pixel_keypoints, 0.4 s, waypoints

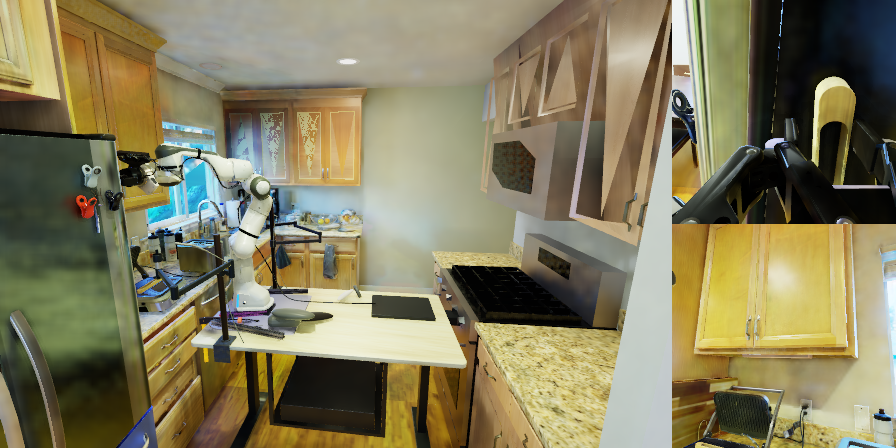R -851 -149 1159, -13 31 -94, -99 -9 10, 40. Camera 772, 0 -98 -20

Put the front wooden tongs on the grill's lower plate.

R290430494271438493259436492
